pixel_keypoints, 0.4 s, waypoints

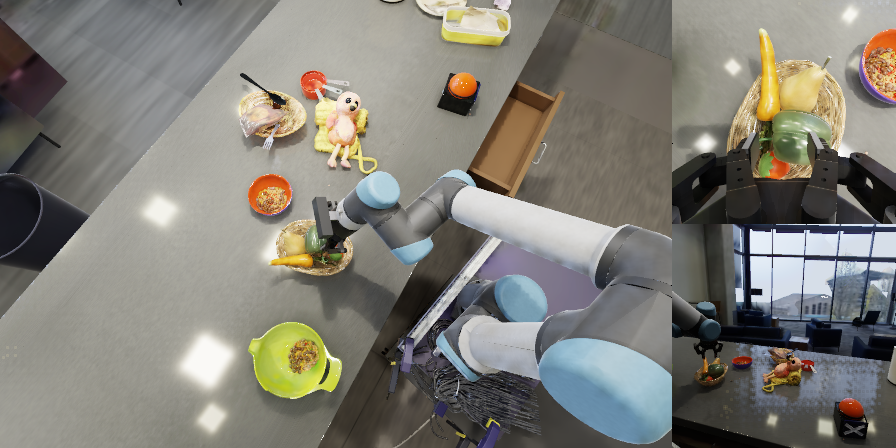R -31 35 916, -41 35 84, -19 -93 30, 44. Camera 1048, 0 -31 -95

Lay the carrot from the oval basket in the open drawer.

R470522512456561511453527511
